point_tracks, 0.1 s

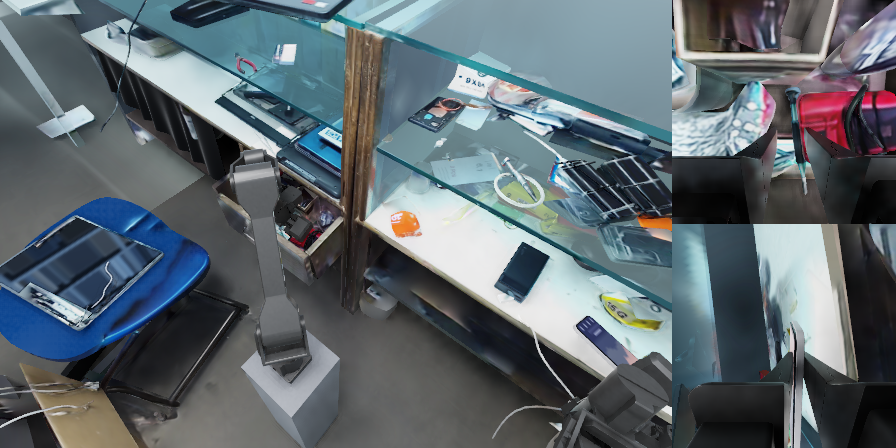R 491 261 594, 82 -10 56, -33 72 61, 6. L -134 6 1089, 25 36 90, 78 48 -41, 25. Camera 1126, 0 -62 -79
0: (606.8, 412.2, 0.527)
1: (643.2, 379.9, 0.586)
2: (630.0, 387.2, 0.602)
10: (275.3, 210.2, 0.981)
11: (296.8, 229.8, 1.080)
12: (285.8, 222.5, 1.098)

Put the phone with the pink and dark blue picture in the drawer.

0: (595.4, 410.2, 0.530)
1: (624.7, 371.6, 0.597)
2: (614.7, 376.9, 0.609)
10: (273.8, 205.1, 0.962)
11: (295.8, 225.3, 1.061)
12: (284.5, 217.9, 1.079)
